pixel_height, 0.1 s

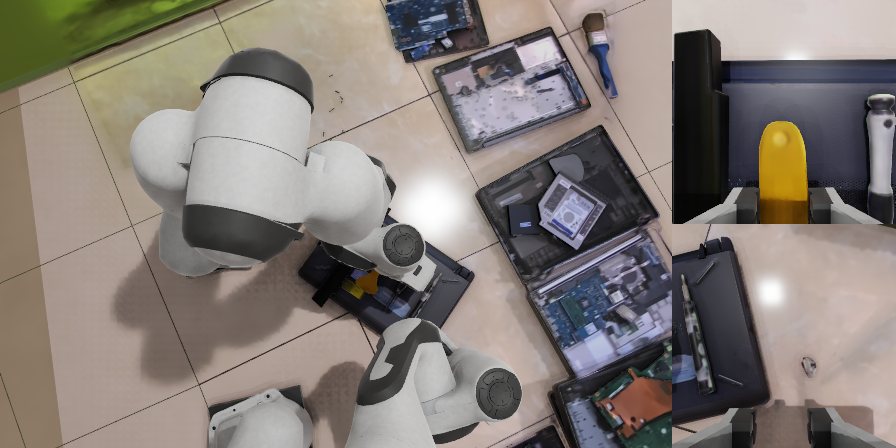R 226 979 -124, 0 100 2, 66 1 -75, 29. L 106 1056 90, -1 100 1, 82 2 -57, 26. Camera 1123, 0 99 16, 100 0 0

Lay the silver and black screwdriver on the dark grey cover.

R454394161498505501501 L386262045499501499489
